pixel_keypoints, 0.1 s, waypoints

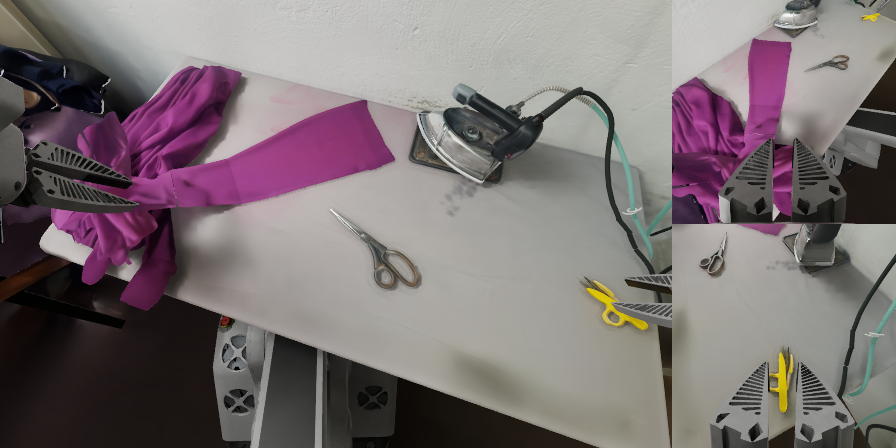R 519 125 497, -32 9 94, 69 -66 30, 50. L -326 -46 430, 36 19 91, 44 83 -35, 35. Base. Camera 552, 2 -39 -92

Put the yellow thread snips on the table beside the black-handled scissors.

R883625515783629511800583512 L177410500292479498285433502 B500500500
